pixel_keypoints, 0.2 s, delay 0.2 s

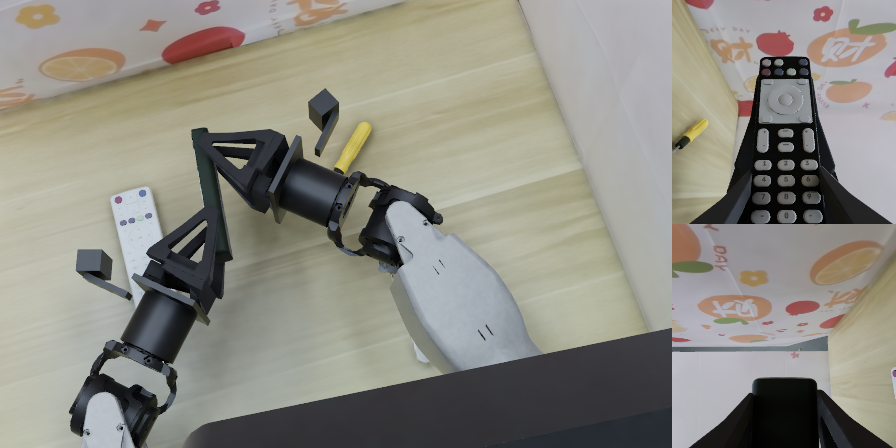R -129 -78 882, -91 -40 12, 0 30 95, 38. L -127 1 857, 41 -87 27, 0 -29 -96, 38. Camera 980, 0 -29 -96

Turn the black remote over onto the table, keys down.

R480458499376385520379397479 L323659500371481483383519516
